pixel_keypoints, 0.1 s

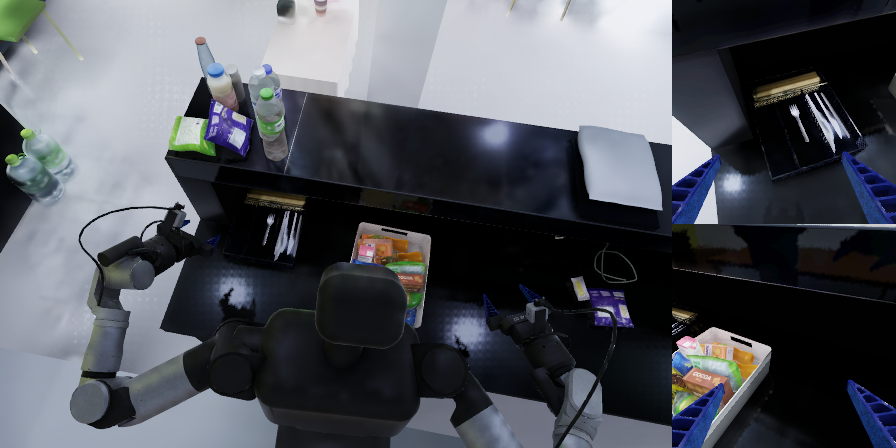R 447 182 1082, -26 -71 66, 96 -24 13, 103. L -380 15 1157, 37 -39 84, 89 41 -21, 103. Camera 1352, 2 -46 -89

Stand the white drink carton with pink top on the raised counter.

L345534522392521515358495520
